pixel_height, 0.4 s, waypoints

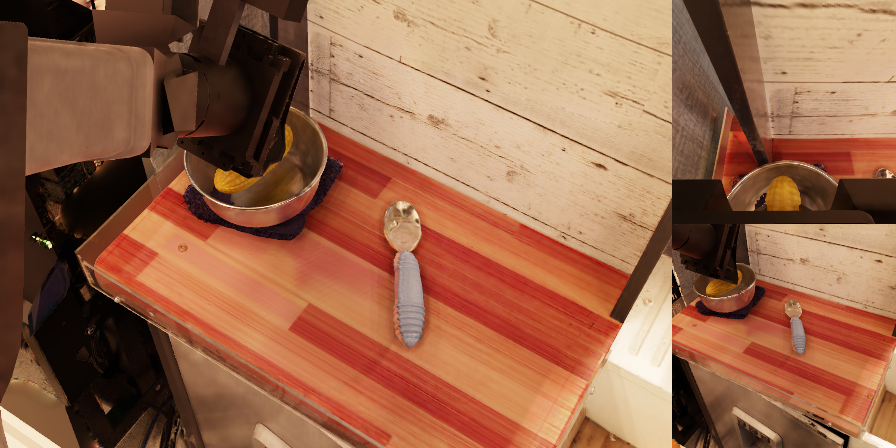R -63 553 477, 42 66 62, 83 -1 -56, 24. Camera 608, 0 81 58, 100 0 0

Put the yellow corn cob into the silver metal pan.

R264158042500500500476
